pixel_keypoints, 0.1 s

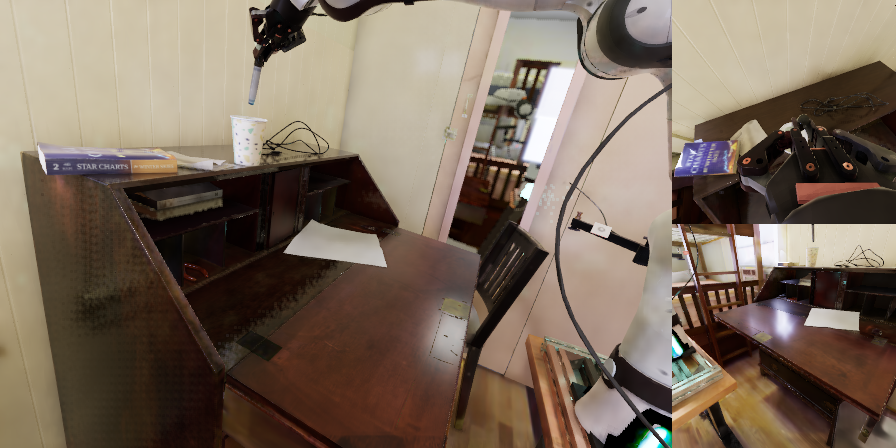R -166 -380 724, -63 36 69, 72 -6 69, 18. Camera 417, 15 -93 -33

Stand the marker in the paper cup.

R448208527418272532427275514
